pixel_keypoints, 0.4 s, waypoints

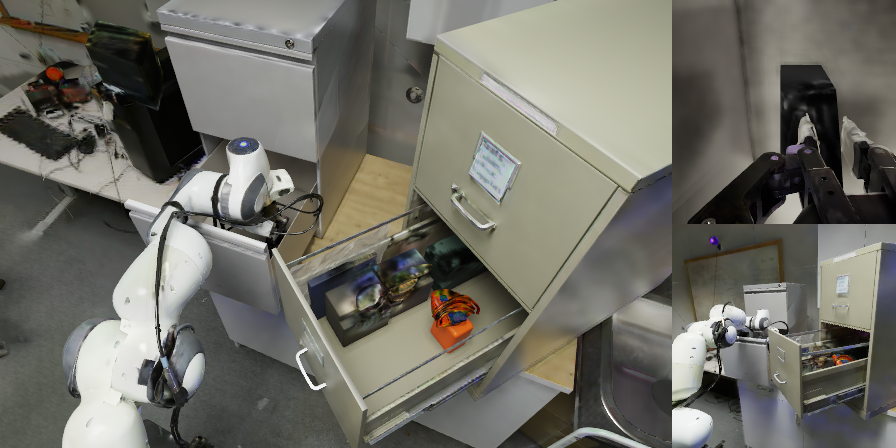R -185 25 1214, 4 55 83, -93 -28 23, 17. Camera 1113, 0 -64 -77

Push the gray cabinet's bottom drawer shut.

R425462476442505476425497479
